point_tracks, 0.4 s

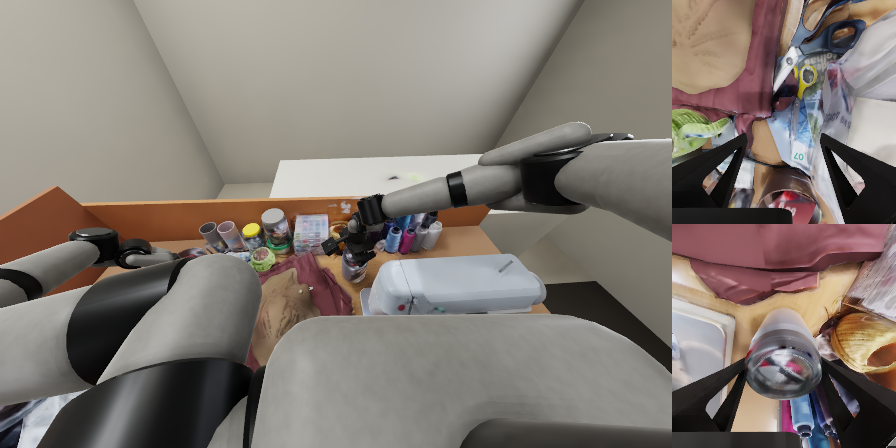R 64 103 631, 0 70 72, -40 -66 64, 83. L -408 200 559, 21 78 58, -72 53 -45, 90. Base. Camera 653, 0 -70 -72
0: (357.9, 230.5, 0.545)
1: (362.5, 266.9, 0.598)
2: (348.3, 243.4, 0.664)
10: (169.4, 264.7, 0.489)
11: (178.5, 304.7, 0.534)
12: (217.3, 279.0, 0.584)
base: (0.000, 0.000, 0.000)

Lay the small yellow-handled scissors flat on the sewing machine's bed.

0: (357.0, 231.2, 0.546)
1: (358.7, 262.2, 0.613)
2: (349.9, 248.0, 0.652)
10: (169.1, 271.5, 0.491)
11: (175.2, 310.1, 0.537)
12: (215.5, 286.4, 0.585)
